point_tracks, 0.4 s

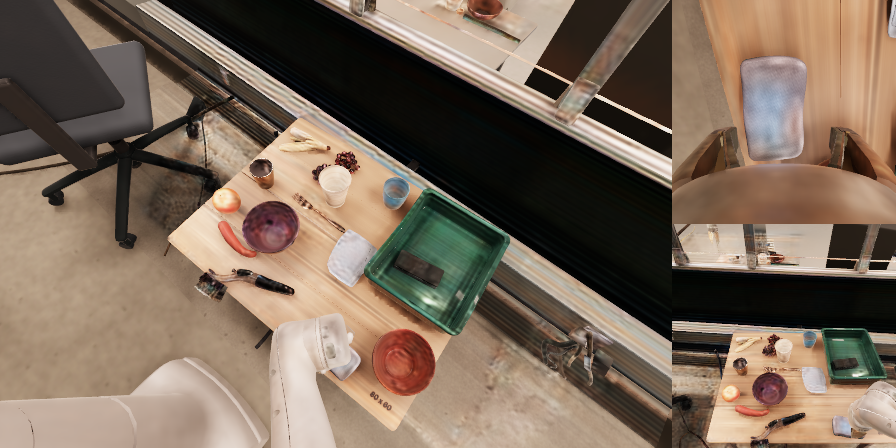R -3 283 752, 13 33 93, 70 -70 16, 104. Camera 876, 0 -45 -89
0: (326.5, 349.4, 0.640)
1: (315.2, 369.3, 0.742)
2: (353.4, 327.9, 0.762)

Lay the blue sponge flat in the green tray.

0: (325.0, 350.3, 0.652)
1: (313.9, 369.9, 0.754)
2: (351.2, 328.9, 0.774)
